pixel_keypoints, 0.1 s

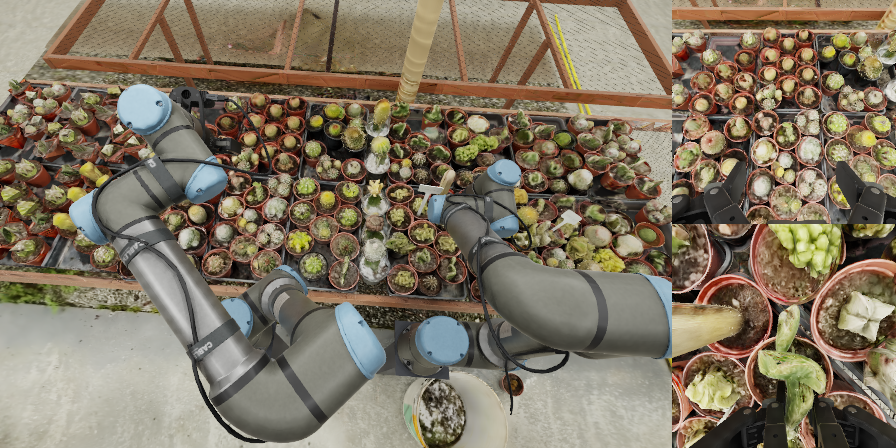R 397 -21 1109, -11 36 93, 67 72 -20, 22. L -297 -183 804, 2 -3 100, 100 6 -1, 88. Camera 1767, 2 -46 -89

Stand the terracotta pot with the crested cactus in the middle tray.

R631470503611489500615495504
